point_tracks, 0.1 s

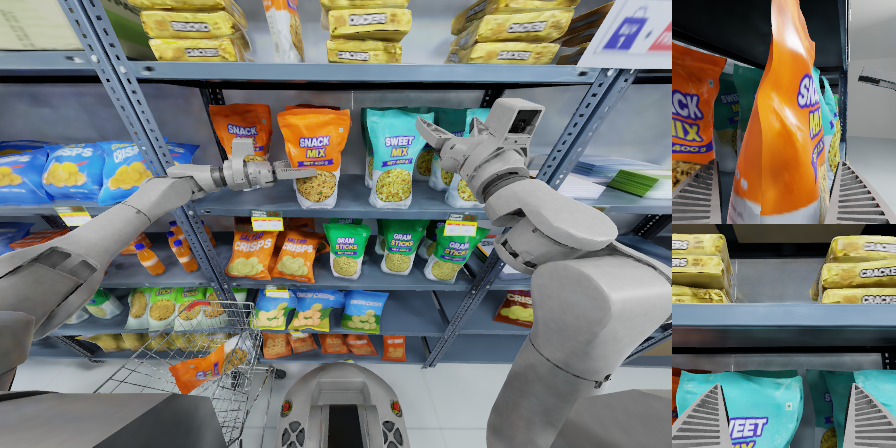R 259 -240 444, 1 -76 65, 100 1 -1, 119. L -89 -185 604, 94 -20 27, 34 52 -78, 111. Base. Camera 299, 0 -84 -54
0: (468.4, 147.5, 0.366)
1: (416.4, 122.0, 0.444)
2: (475.4, 122.3, 0.443)
10: (269.5, 171.0, 0.571)
11: (313.2, 172.6, 0.553)
12: (304.0, 161.0, 0.656)
base: (0.000, 0.000, 0.000)

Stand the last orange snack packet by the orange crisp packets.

0: (468.4, 147.6, 0.366)
1: (416.1, 122.0, 0.444)
2: (475.7, 122.3, 0.443)
10: (267.3, 169.3, 0.565)
11: (311.7, 170.9, 0.547)
12: (302.1, 159.0, 0.650)
base: (0.000, 0.000, -0.001)
